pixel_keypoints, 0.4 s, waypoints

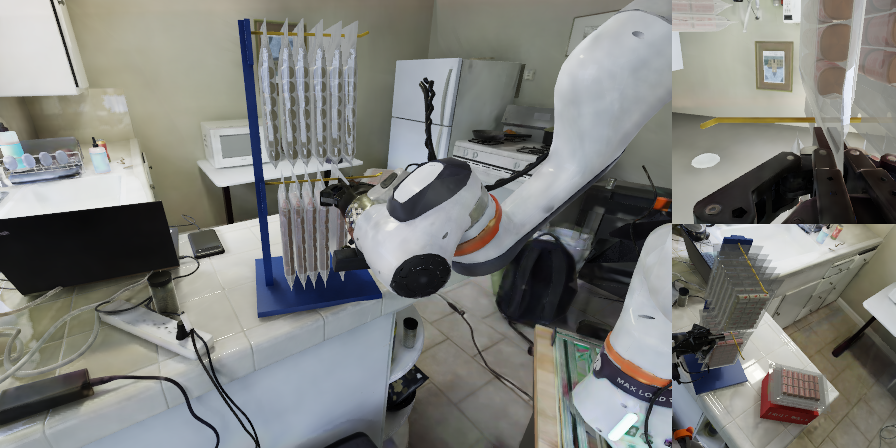R 15 -82 668, -25 -42 87, -97 8 -23, 5. Camera 466, 0 -91 -42

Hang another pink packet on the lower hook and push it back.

R517477499510444502491446498
